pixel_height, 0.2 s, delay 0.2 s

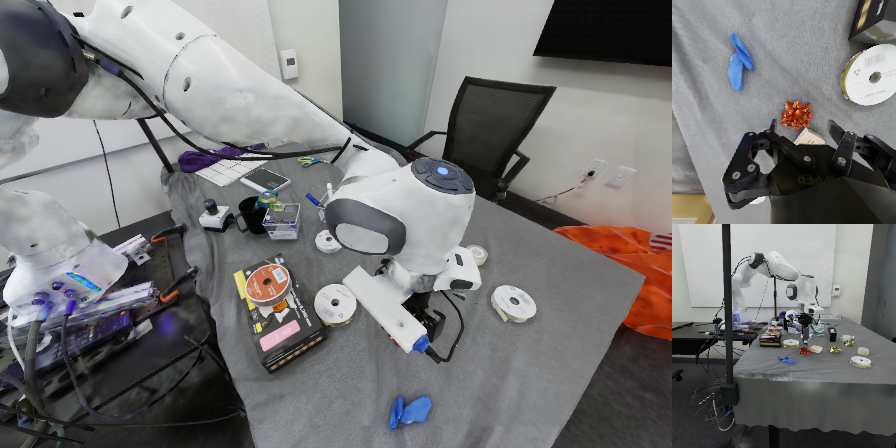R 106 483 230, -1 100 0, -58 0 81, 88. Camera 536, -4 67 74, 100 6 0

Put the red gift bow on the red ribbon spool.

R400327015500500499496
